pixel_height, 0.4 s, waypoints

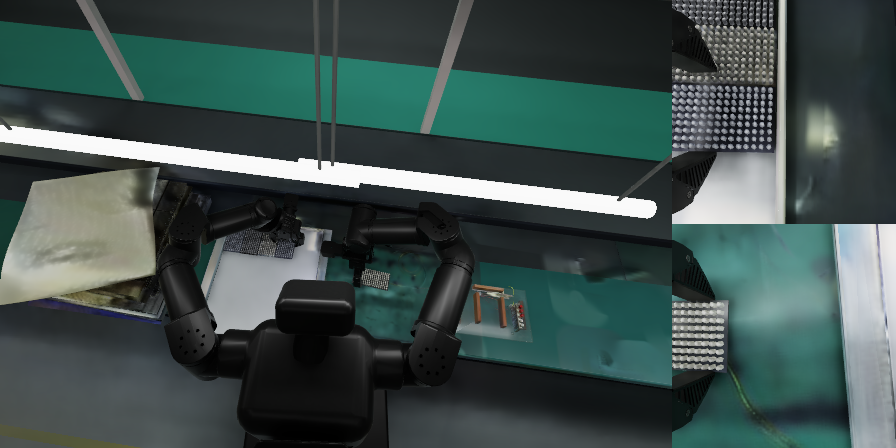R 121 1248 528, 11 99 -2, 22 0 98, 68. L -165 1236 660, -18 97 14, 97 20 -11, 75. Camera 1260, 2 86 51, 100 -2 0

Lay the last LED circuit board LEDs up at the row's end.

R361271056500500500489 L285237056500500501514
